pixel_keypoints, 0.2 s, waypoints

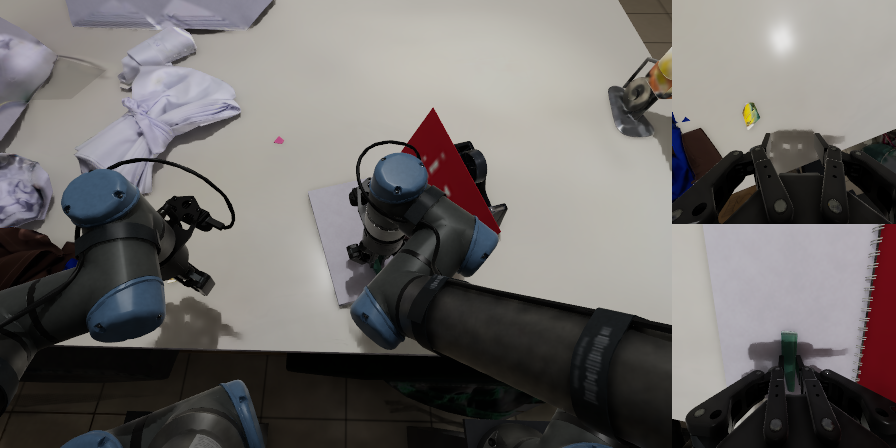R 86 78 764, -1 47 88, 97 -22 13, 18. L -279 113 688, 0 47 88, 89 40 -21, 60. Camera 744, 0 -47 -88

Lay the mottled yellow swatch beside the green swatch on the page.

R548519503536556504545553501 L331551500375601499339572501
